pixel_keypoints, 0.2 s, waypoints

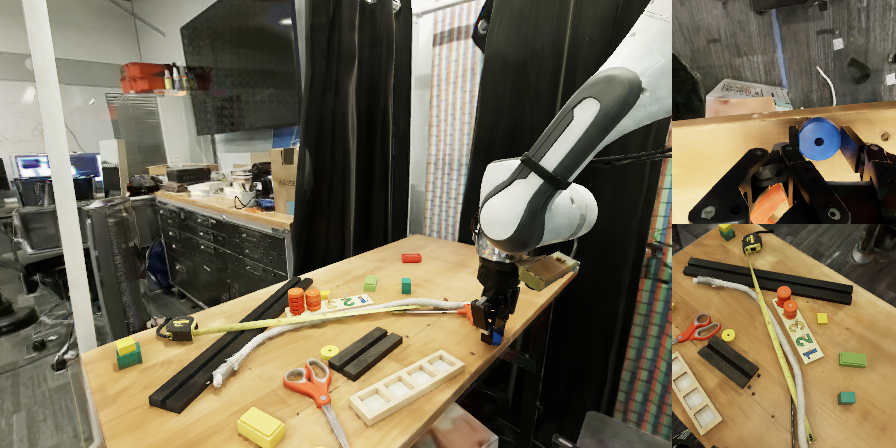R 314 221 676, 4 97 24, -80 18 -57, 36. Camera 406, -4 -97 -24

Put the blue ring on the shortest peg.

R661550487661632479652641494
